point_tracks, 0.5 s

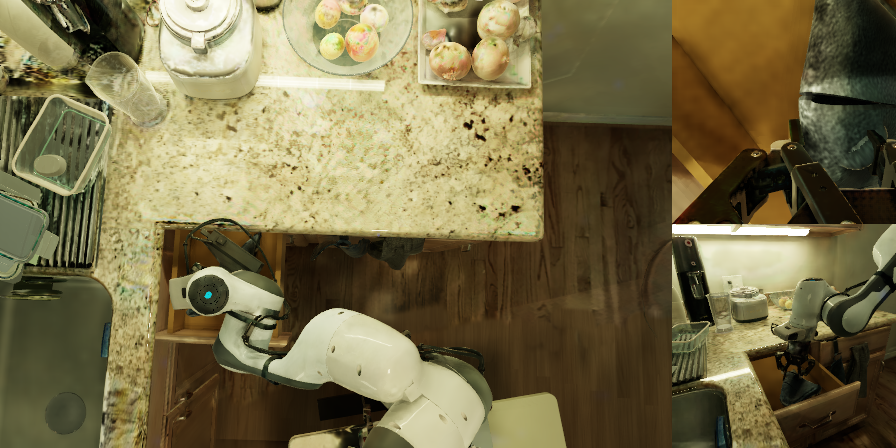R -291 143 1111, -21 6 98, 79 60 13, 42. Camera 1044, 1 -12 -99
0: (216.3, 285.1, 0.994)
1: (208.5, 274.4, 1.107)
2: (229.0, 288.9, 1.115)

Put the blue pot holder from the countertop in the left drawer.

0: (221.4, 285.4, 1.048)
1: (219.5, 279.0, 1.163)
2: (226.6, 284.2, 1.167)
